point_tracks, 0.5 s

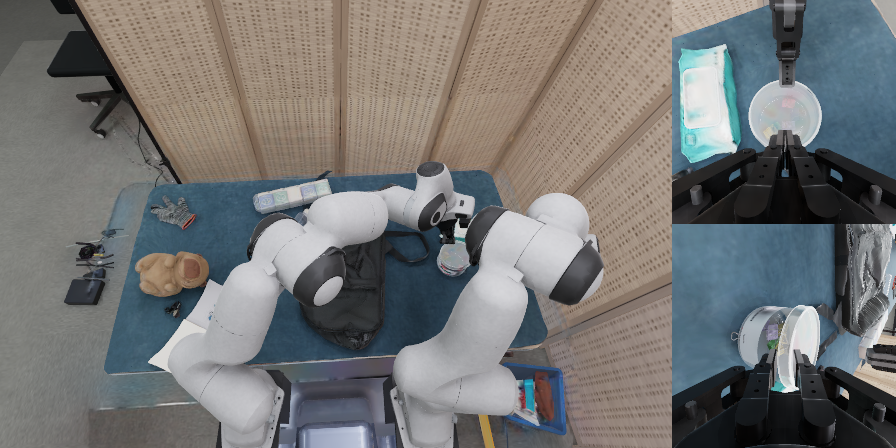R 467 111 1163, -69 14 71, -65 -55 -52, 16. L 370 48 1129, 39 58 71, -33 81 -48, 1. Camera 1160, 0 -51 -86
0: (515.1, 254.6, 1.079)
1: (479.3, 260.4, 1.173)
2: (474.5, 254.8, 1.154)
10: (444.6, 216.8, 1.044)
11: (450.5, 241.8, 1.124)
12: (451.6, 236.3, 1.135)

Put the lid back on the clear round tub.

0: (516.6, 257.8, 1.090)
1: (478.8, 260.7, 1.176)
2: (476.6, 257.7, 1.165)
10: (454.1, 224.7, 1.061)
11: (459.3, 248.5, 1.142)
12: (460.2, 243.3, 1.151)
